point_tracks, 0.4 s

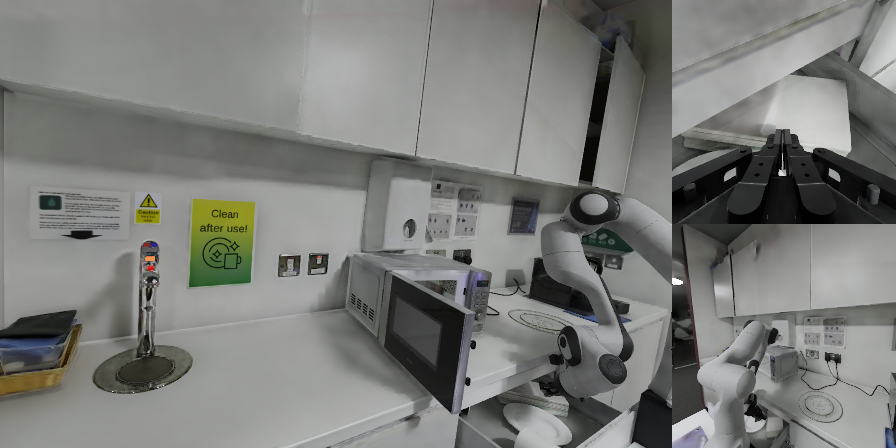R 719 569 1102, 2 60 80, 99 11 -10, 1. Camera 489, 10 -99 -10
0: (568.5, 385.2, 1.006)
1: (545.6, 392.2, 1.103)
2: (552.3, 393.2, 1.101)

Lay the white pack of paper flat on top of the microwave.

0: (566.0, 385.5, 1.000)
1: (542.6, 392.2, 1.097)
2: (548.9, 393.0, 1.096)
